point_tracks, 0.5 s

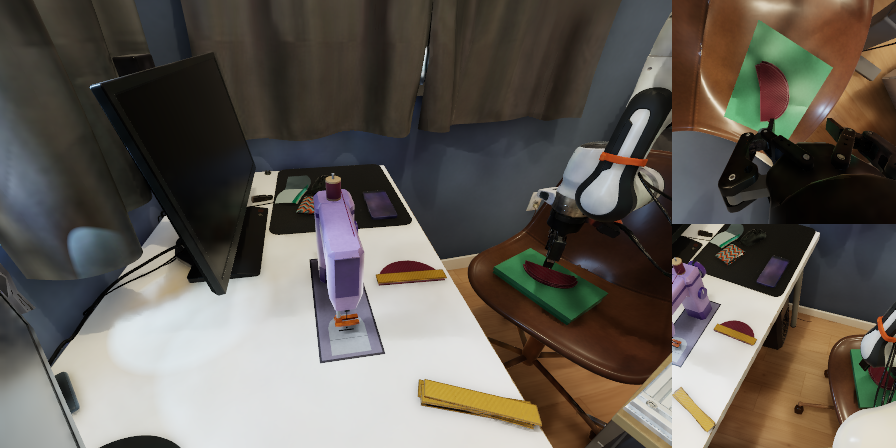R 630 103 872, 4 83 55, -54 48 -69, 89. Camera 460, -2 -83 -55
0: (563.3, 224.9, 0.806)
1: (548.4, 248.6, 0.910)
2: (546.7, 269.1, 0.835)

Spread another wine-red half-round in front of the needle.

0: (569.9, 235.6, 0.853)
1: (556.2, 257.7, 0.954)
2: (551.7, 276.5, 0.883)
